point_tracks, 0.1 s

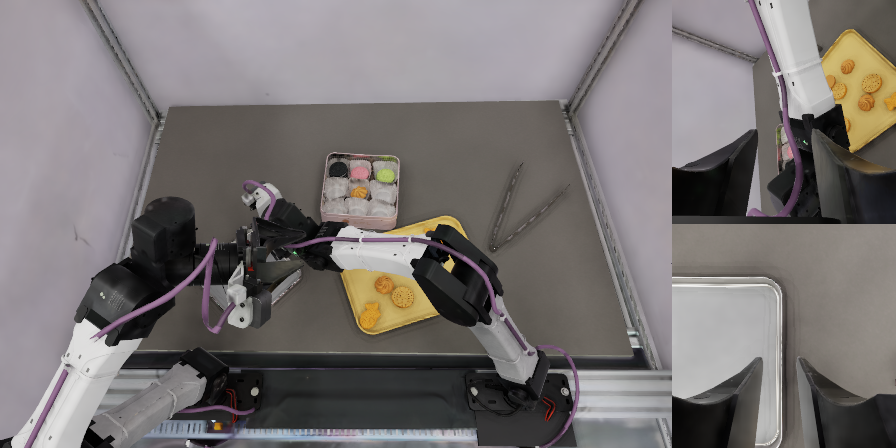R -138 31 1017, -54 -19 82, 71 -63 32, 28. L -58 41 678, 97 0 26, -10 92 38, 45. Camera 965, -4 -49 -87
0: (299.8, 250.4, 0.919)
1: (266.0, 244.7, 1.009)
2: (282.2, 230.9, 1.025)
10: (213.3, 252.3, 0.647)
11: (295.4, 270.7, 0.690)
12: (298.5, 231.1, 0.666)

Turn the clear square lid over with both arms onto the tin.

0: (299.9, 251.8, 0.924)
1: (267.0, 245.9, 1.015)
2: (283.0, 232.5, 1.030)
10: (213.6, 253.8, 0.645)
11: (295.6, 274.5, 0.686)
12: (299.7, 235.1, 0.662)
